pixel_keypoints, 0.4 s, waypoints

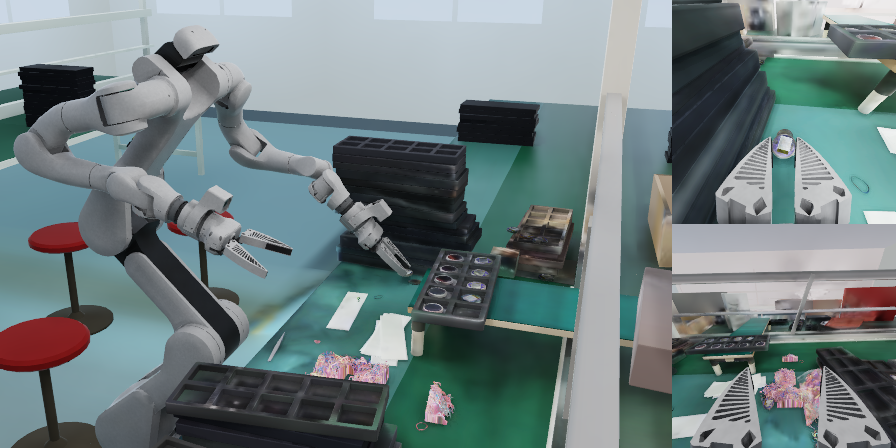R -133 83 1610, 88 44 -19, -35 33 -88, 119. L 200 130 2156, 68 73 7, -25 33 -91, 41. Camera 903, 0 -94 -34

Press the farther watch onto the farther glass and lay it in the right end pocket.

L550526497575574499578564495
